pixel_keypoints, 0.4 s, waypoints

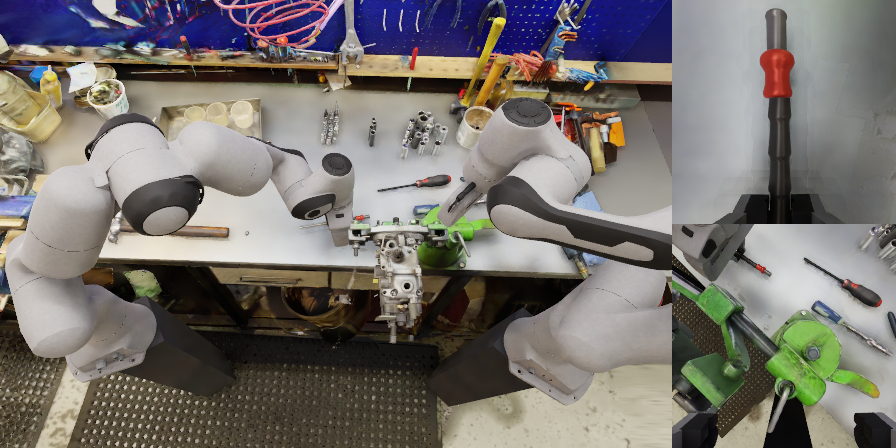R 277 -43 873, -4 45 89, 72 -60 34, 78. L -1 -9 1182, -1 45 89, 16 88 -44, 12. Camera 1077, 1 -45 -89

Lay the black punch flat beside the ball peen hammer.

R650422500614491499644449501 L499455473499494477498484473
